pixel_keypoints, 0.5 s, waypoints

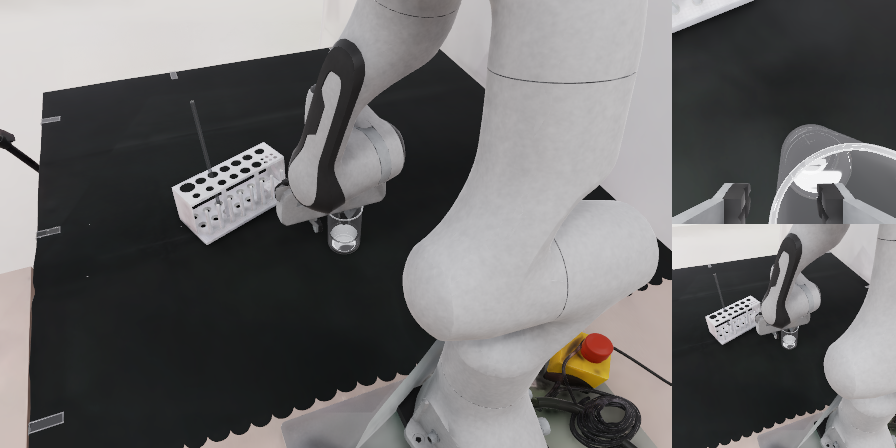R -8 -4 948, -1 71 70, 93 -25 27, 41. Camera 742, 2 -71 -71

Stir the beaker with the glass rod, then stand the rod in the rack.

R496417498482497500508487498
